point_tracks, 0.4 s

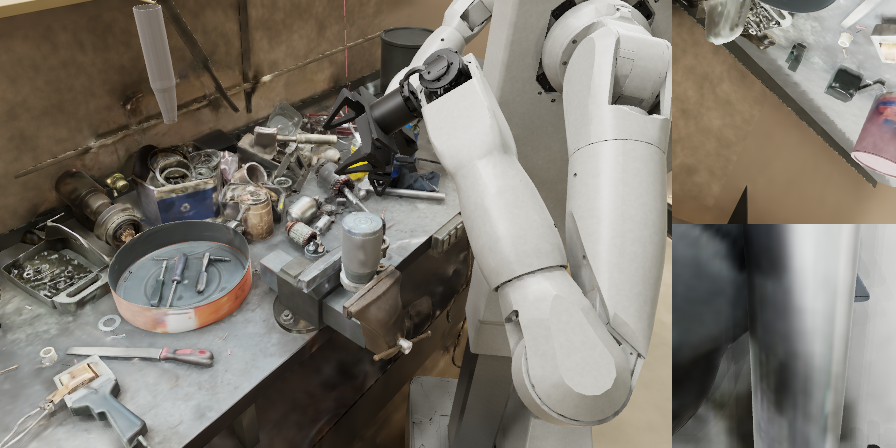R 129 -104 1528, 0 81 59, -21 57 -79, 47. L -1 -127 860, -79 42 45, 21 87 -45, 89. Camera 833, 0 -81 -59
0: (382.2, 152.0, 1.458)
1: (381.5, 182.7, 1.554)
2: (378.2, 194.5, 1.501)
10: (396.5, 109.6, 0.806)
11: (342.7, 174.7, 0.836)
12: (328.9, 121.6, 0.884)

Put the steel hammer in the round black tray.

0: (382.5, 152.4, 1.458)
1: (380.7, 187.0, 1.537)
2: (379.7, 190.5, 1.521)
